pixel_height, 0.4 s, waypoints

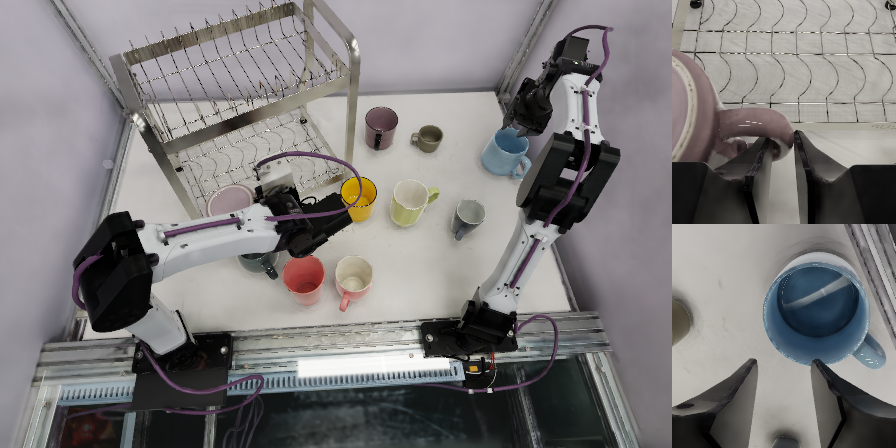R 441 705 651, 8 86 50, 89 16 -43, 39. L -131 677 427, -44 30 85, 89 -2 47, 15. Camera 857, 0 88 47, 100 0 0

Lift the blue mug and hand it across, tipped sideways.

R501124120509505493499 L271187181504503506485
